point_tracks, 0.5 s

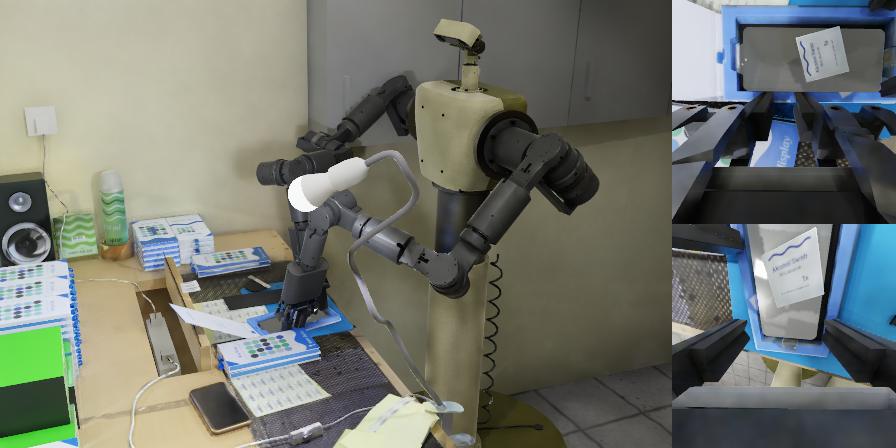R -53 203 1838, 15 97 20, -49 -10 86, 75. L -102 243 1750, -21 76 62, 84 -18 51, 22. Camera 855, 0 -94 -34
0: (307.1, 259.2, 1.814)
1: (323.9, 309.2, 1.797)
2: (305.9, 301.6, 1.880)
10: (302.0, 291.1, 1.676)
11: (300.5, 324.4, 1.760)
12: (285.2, 328.8, 1.739)

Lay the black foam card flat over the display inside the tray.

0: (289.3, 243.5, 1.879)
1: (298.6, 293.7, 1.866)
2: (285.2, 282.5, 1.953)
10: (302.0, 291.1, 1.676)
11: (300.9, 324.3, 1.761)
12: (284.8, 329.0, 1.738)
